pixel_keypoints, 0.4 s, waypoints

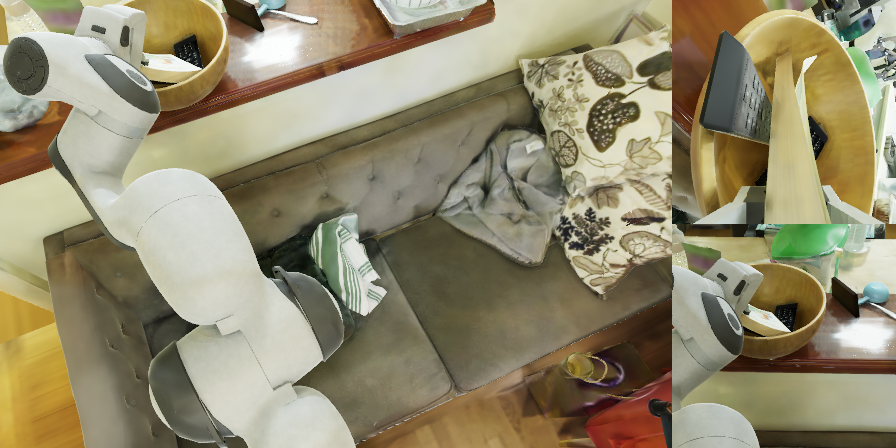R -358 -280 806, 8 -31 95, 28 -91 -32, 20. Camera 1526, 0 -42 -91

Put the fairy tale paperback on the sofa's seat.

R271282509307287503307271510
